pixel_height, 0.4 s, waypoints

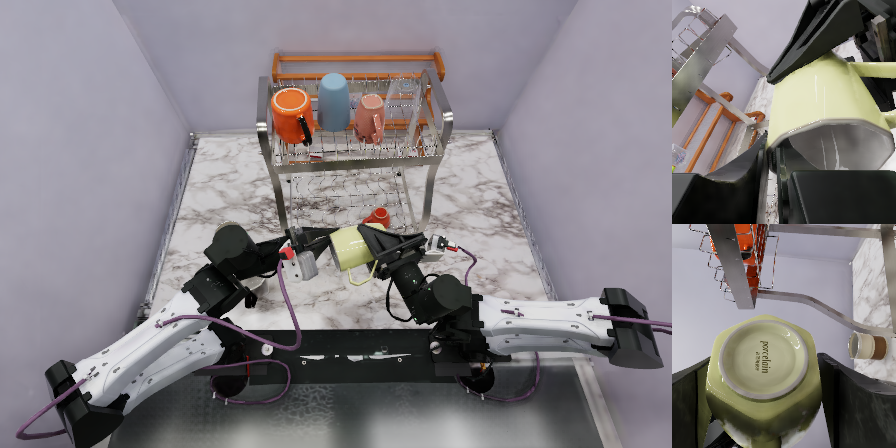R 65 563 290, -41 -8 91, 4 99 10, 75. L -1 545 288, 96 -6 29, 27 58 -77, 9. Camera 855, 0 87 49, 100 0 0

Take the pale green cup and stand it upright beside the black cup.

R368240271498504492513 L333228337508501493491
